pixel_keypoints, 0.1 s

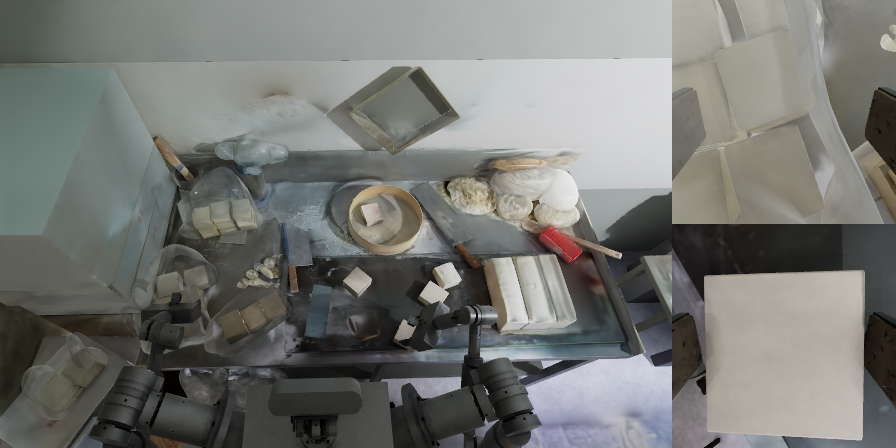R 249 370 1329, -39 39 84, 47 -69 54, 78. L -503 268 1299, -5 -2 100, 100 -3 4, 78. Camera 1400, 1 -52 -85

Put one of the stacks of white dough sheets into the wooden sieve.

R592655499566682501578643502 L337633500365619500336620500
